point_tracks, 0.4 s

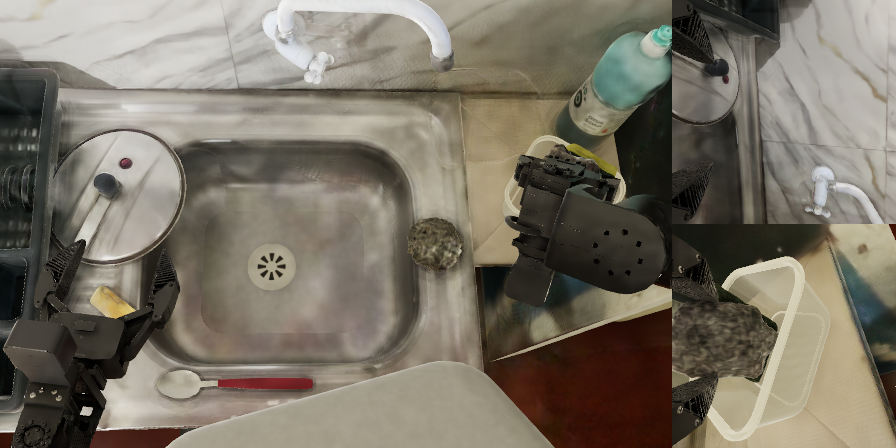R 328 -75 869, 41 -24 88, -89 -29 34, 73. L -252 20 744, 9 -80 59, 99 12 1, 92. Camera 992, 4 -31 -95
0: (561.4, 187.0, 0.763)
1: (603.7, 179.5, 0.853)
2: (536.3, 162.6, 0.884)
10: (94.2, 330.9, 0.673)
11: (172.9, 246.5, 0.744)
12: (80.1, 235.1, 0.743)

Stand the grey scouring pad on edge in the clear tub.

0: (562.1, 187.9, 0.766)
1: (602.8, 180.1, 0.856)
2: (539.1, 164.0, 0.886)
